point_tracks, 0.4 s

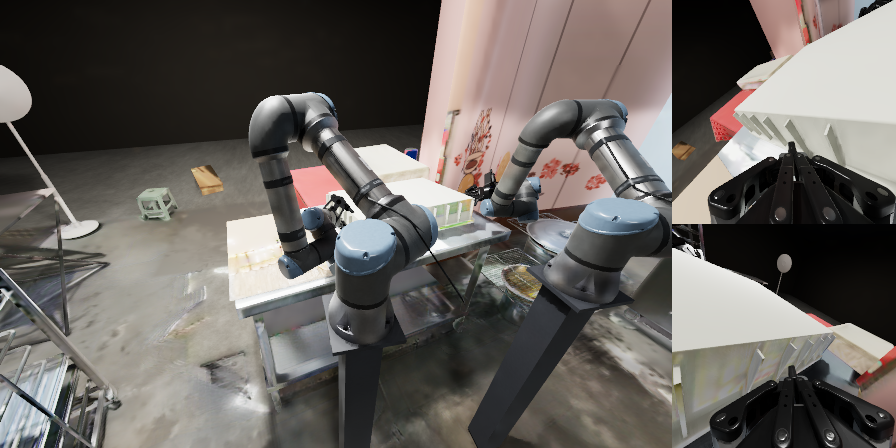R 607 -131 1327, -79 11 60, 33 -76 57, 0. L 17 -17 1138, 31 0 95, 76 60 -25, 0. Camera 671, 0 -86 -51
0: (485.8, 193.1, 1.255)
1: (458.4, 198.9, 1.322)
2: (458.7, 196.0, 1.333)
10: (330.8, 219.6, 1.024)
11: (341.9, 221.4, 1.135)
12: (338.3, 218.6, 1.140)

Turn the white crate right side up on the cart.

0: (487.6, 172.8, 1.221)
1: (460.8, 184.5, 1.283)
2: (460.7, 182.4, 1.298)
10: (330.0, 196.1, 0.992)
11: (343.4, 205.7, 1.097)
12: (339.5, 203.6, 1.105)
